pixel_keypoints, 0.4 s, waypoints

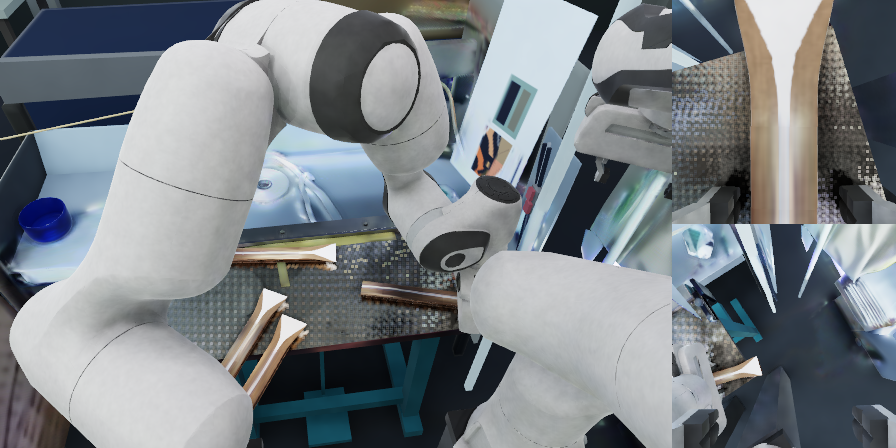R 432 -59 668, 0 71 70, 91 29 -29, 78. L 243 149 897, 0 72 70, -14 69 -71, 56. Camera 744, 0 -72 -70

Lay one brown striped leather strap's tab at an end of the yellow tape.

R842328501763425501837452501 L638553500627641497624590502
